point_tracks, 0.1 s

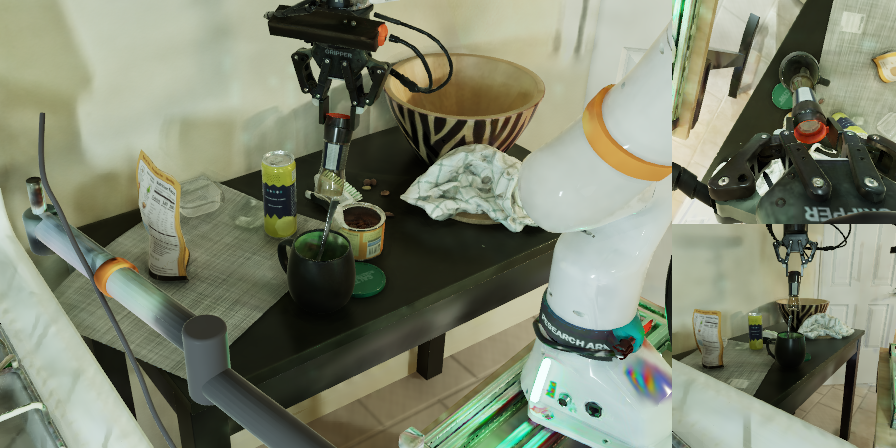R 5 -149 1252, -2 85 53, -92 -22 32, 43. Camera 855, 0 -84 -54
0: (341.3, 36.5, 1.188)
1: (360.2, 122.3, 1.241)
2: (319.0, 114.2, 1.262)

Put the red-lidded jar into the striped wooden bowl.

0: (373.8, 15.5, 1.244)
1: (372.5, 97.3, 1.300)
2: (358.9, 93.6, 1.309)
